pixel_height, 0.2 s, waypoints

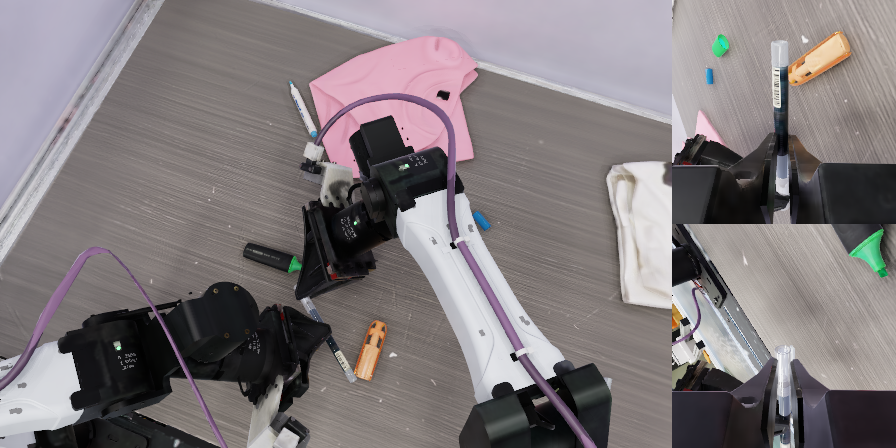R -42 649 153, -71 69 -17, 65 73 23, 11. L -22 636 87, 80 61 -3, -55 70 -46, 9. Camera 740, 0 94 34, 100 1 0

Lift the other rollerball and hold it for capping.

R307285091501500500489 L320337105500501500523
